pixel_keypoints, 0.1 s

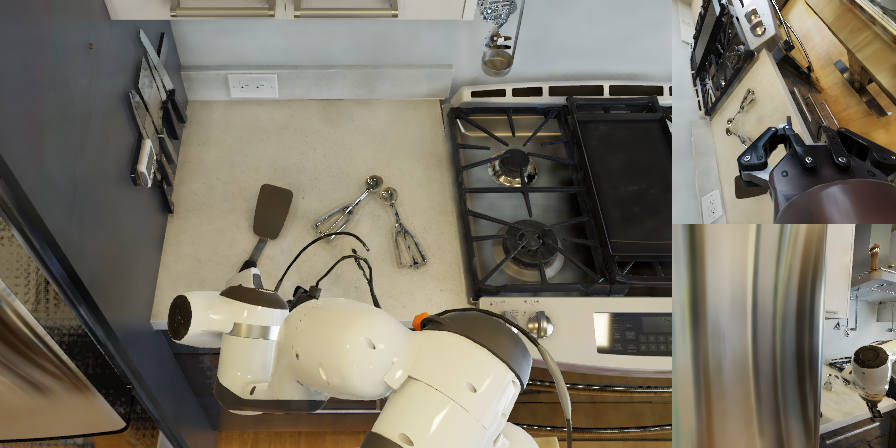R -35 191 1257, 58 15 80, -37 92 9, 39. Camera 1245, 0 -56 -83

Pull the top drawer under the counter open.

R418711517460665517455712522
